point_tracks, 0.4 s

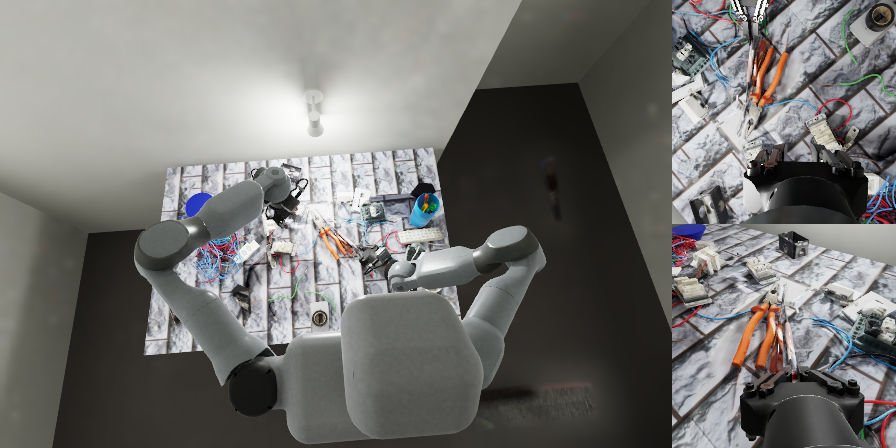R 76 90 1392, -47 -25 85, 73 -65 22, 11. L -162 -1 1264, 8 39 92, -58 77 -27, 38. Camera 1354, -1 -33 -94
0: (372.3, 256.9, 1.291)
1: (352.4, 249.6, 1.389)
2: (358.1, 244.4, 1.396)
10: (283.2, 209.3, 1.154)
11: (285.4, 229.9, 1.256)
12: (295.5, 217.4, 1.272)

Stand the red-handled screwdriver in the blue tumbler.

0: (372.3, 256.4, 1.279)
1: (353.3, 248.1, 1.378)
2: (356.9, 244.7, 1.383)
10: (283.1, 209.3, 1.154)
11: (285.4, 229.9, 1.256)
12: (295.6, 217.4, 1.272)
